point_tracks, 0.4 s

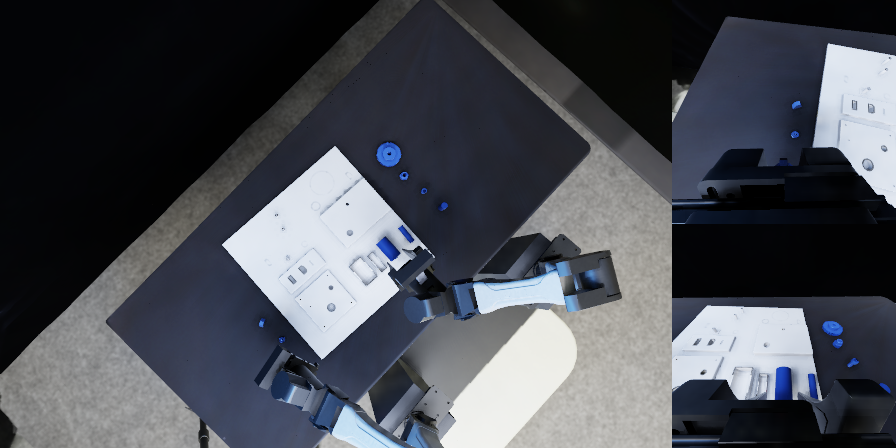R 151 86 1359, -57 -60 56, 74 -67 4, 46. L -103 336 1344, -50 -27 82, 55 -83 7, 10. Camera 1428, 0 -8 -100
0: (431.1, 292.6, 1.292)
1: (388.2, 268.6, 1.358)
2: (408.4, 250.3, 1.361)
10: (317.0, 389.7, 1.245)
11: (296.6, 359.0, 1.345)
12: (289.7, 369.5, 1.343)

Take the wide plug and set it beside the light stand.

0: (430.8, 292.7, 1.293)
1: (388.0, 268.4, 1.359)
2: (408.2, 250.4, 1.361)
10: (318.8, 390.0, 1.264)
11: (299.6, 362.3, 1.367)
12: (295.1, 369.3, 1.365)
